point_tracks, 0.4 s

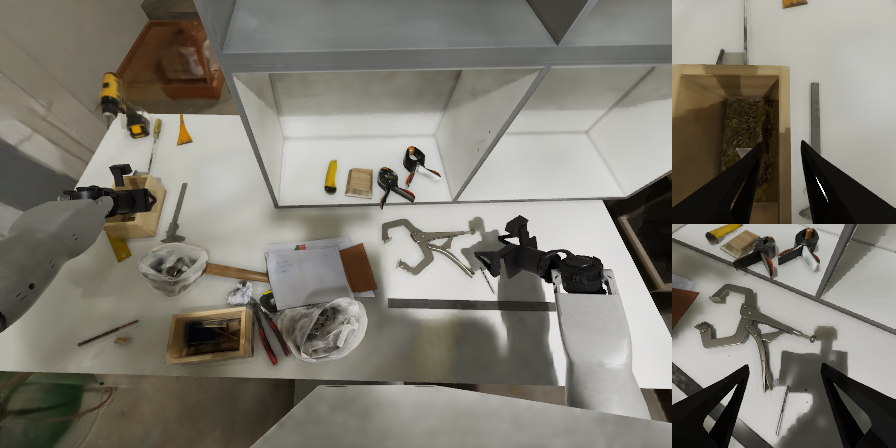R 415 63 740, -35 -20 91, 87 -44 24, 85. L -592 -72 858, -3 -12 99, 100 -7 2, 45. Base. Head 0 62. Camera 798, 0 -47 -88
0: (535.8, 261.9, 0.630)
1: (475.9, 256.6, 0.727)
2: (504.6, 238.4, 0.752)
10: (117.0, 202.3, 0.739)
11: (156.7, 200.1, 0.859)
12: (135.6, 201.6, 0.858)
base: (0.000, 0.000, 0.000)
head: (-0.001, 1.084)

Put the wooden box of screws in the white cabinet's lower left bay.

0: (535.8, 262.0, 0.630)
1: (475.8, 256.6, 0.727)
2: (504.7, 238.4, 0.752)
10: (119.4, 203.4, 0.746)
11: (158.1, 201.1, 0.866)
12: (138.1, 202.5, 0.865)
